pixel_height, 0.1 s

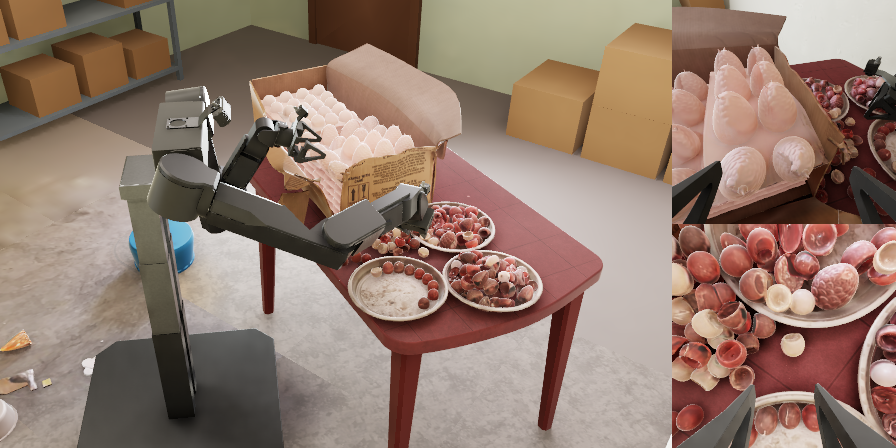R 227 1119 1591, 21 92 33, 89 -4 -45, 45. L -48 953 1791, 92 37 13, 14 1 -99, 99. Camera 1217, 0 56 83, 100 0 0

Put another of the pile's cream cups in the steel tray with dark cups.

R421238078498498498501
